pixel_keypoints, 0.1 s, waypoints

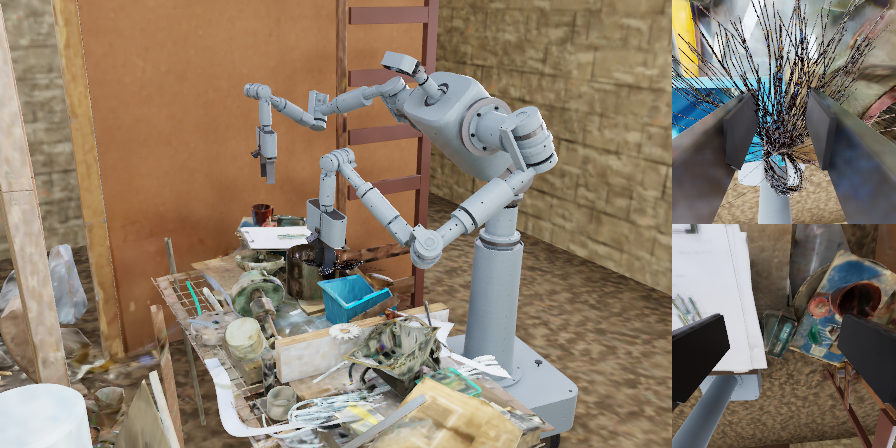R -251 -173 2298, 0 94 34, -31 -32 89, 88. L -36 116 1792, -5 90 43, -54 -39 75, 38. Camera 896, 0 -94 -34

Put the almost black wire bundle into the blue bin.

R431382499435436501430425497 L510530491502581489511592493
